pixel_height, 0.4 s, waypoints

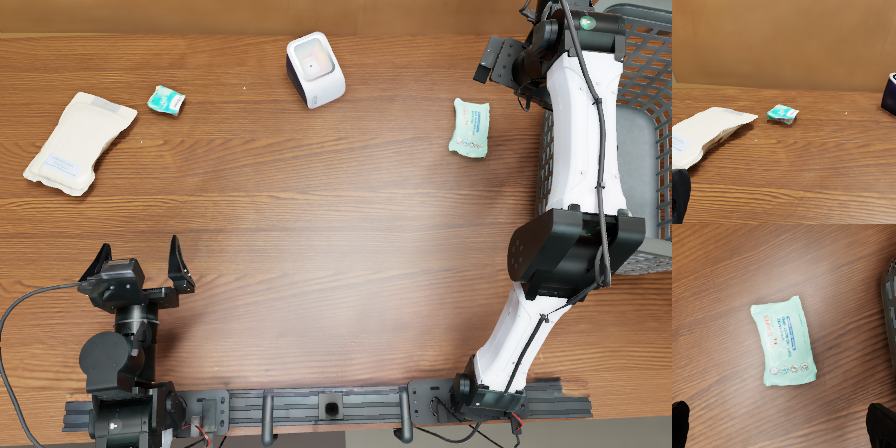R 309 681 459, 7 92 38, 93 8 -37, 87. L -270 712 182, -10 9 99, 99 -3 11, 98. Camera 903, 3 95 30, 100 -3 0

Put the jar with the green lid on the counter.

R553065314522517501499
